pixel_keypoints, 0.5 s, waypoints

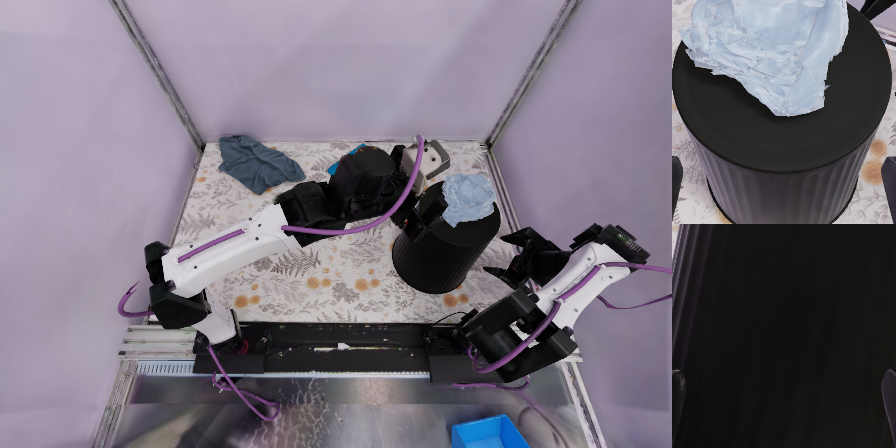R 396 77 710, -20 12 97, -58 78 -22, 89. L 172 -45 562, 89 -20 41, 39 79 -47, 89. Camera 859, -2 -50 -87

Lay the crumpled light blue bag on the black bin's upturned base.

done
